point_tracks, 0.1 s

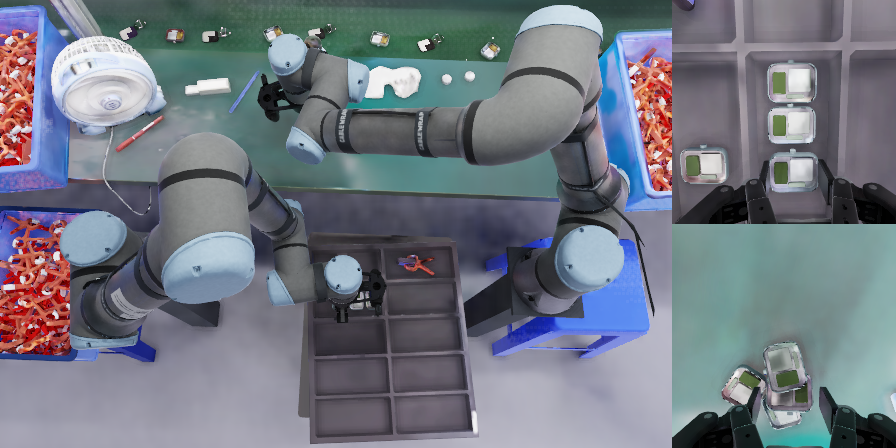R -53 -258 1244, 13 21 97, -21 -95 24, 60. L 13 197 1287, -1 32 95, 3 95 -32, 49. Camera 1134, 1 -32 -95
0: (305.7, 99.0, 1.128)
1: (318.1, 135.4, 1.234)
2: (311.7, 106.6, 1.253)
10: (341.9, 291.3, 1.174)
11: (341.4, 313.6, 1.276)
12: (340.4, 286.9, 1.298)

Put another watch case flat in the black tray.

0: (306.7, 100.9, 1.136)
1: (319.0, 136.8, 1.243)
2: (312.6, 108.3, 1.262)
10: (341.9, 291.6, 1.180)
11: (341.2, 311.3, 1.285)
12: (340.4, 289.5, 1.303)
